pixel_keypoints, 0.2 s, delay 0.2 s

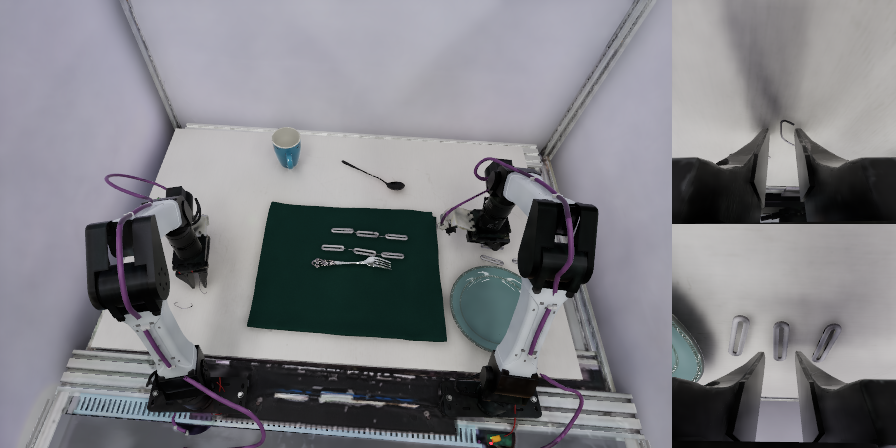R 404 46 1053, -1 56 83, 3 -83 56, 29. L -338 140 998, -1 56 83, 99 -9 7, 24. Camera 930, 1 -55 -84

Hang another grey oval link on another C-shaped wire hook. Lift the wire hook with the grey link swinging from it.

R671491509656544506652517510 L349549500375584500352586500
